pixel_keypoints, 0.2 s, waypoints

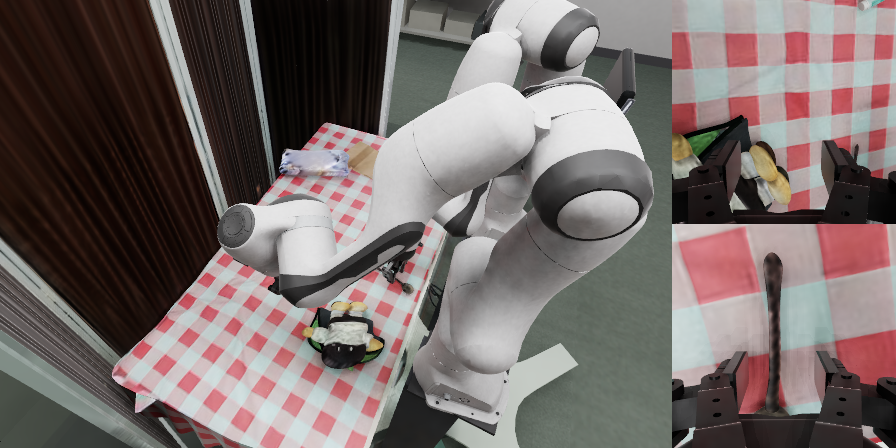R 171 139 1090, -1 66 75, 64 -57 51, 40. L -84 110 884, 21 33 92, 45 -87 21, 48. Camera 934, 0 -67 -75

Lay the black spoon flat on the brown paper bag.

R564538502552588499565566503 L446552500470554499458589501
